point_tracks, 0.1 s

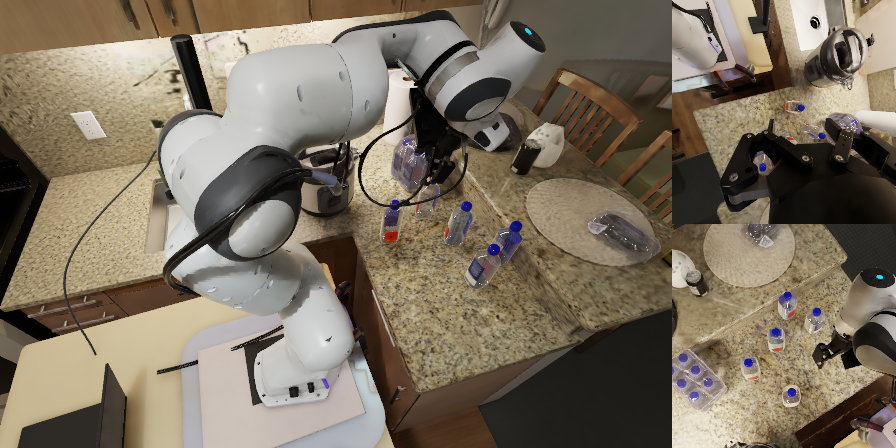R 202 -132 798, -26 44 86, -2 -89 45, 87. Camera 827, 0 -65 -76
0: (448.8, 134.4, 0.695)
1: (424.3, 187.3, 0.774)
2: (418.2, 150.3, 0.822)

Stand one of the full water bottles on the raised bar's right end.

0: (454.3, 138.7, 0.709)
1: (432.3, 192.0, 0.784)
2: (425.1, 156.5, 0.837)
